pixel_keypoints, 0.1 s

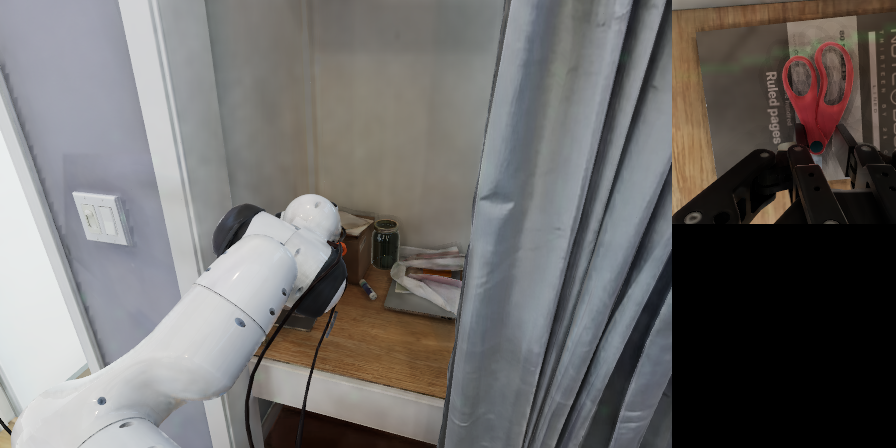R -91 240 1215, -17 87 47, 37 -39 85, 25. Camera 771, -2 -90 -43

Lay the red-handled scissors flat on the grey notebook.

R478572507471622517475617499
